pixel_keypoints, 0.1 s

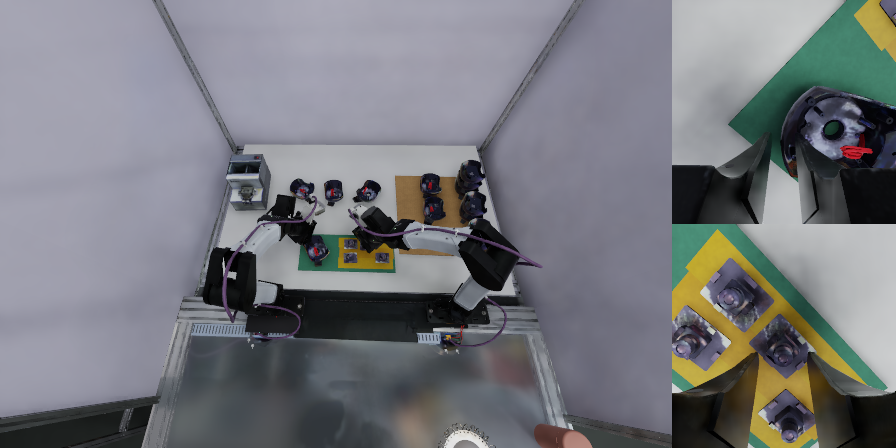R 116 65 1007, -36 3 93, 73 -62 30, 41. L -105 49 1018, 51 8 86, 67 58 -45, 19. Camera 966, -3 -47 -88

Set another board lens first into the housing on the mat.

R547528506525533508534520504 L451518499476527497468515502
